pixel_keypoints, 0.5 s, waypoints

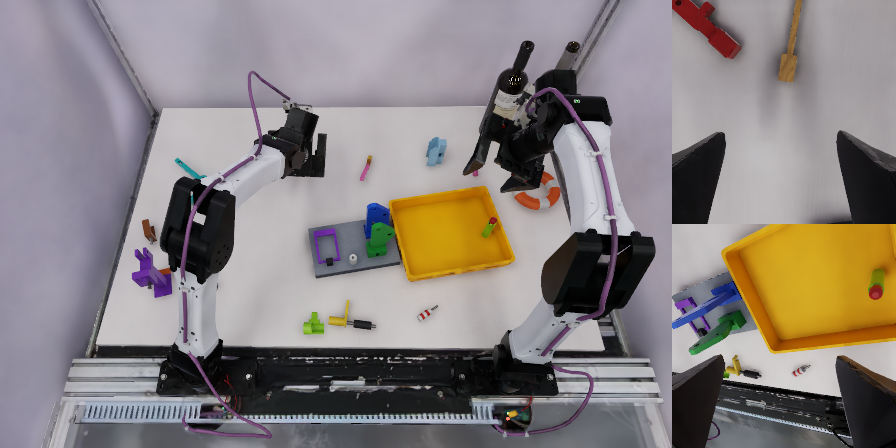R 303 -96 890, -27 14 95, 90 38 20, 84. L -94 -138 1090, -1 -19 98, 100 5 2, 78. Camera 970, -3 -49 -87

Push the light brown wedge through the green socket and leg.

L450422552482417537442409550
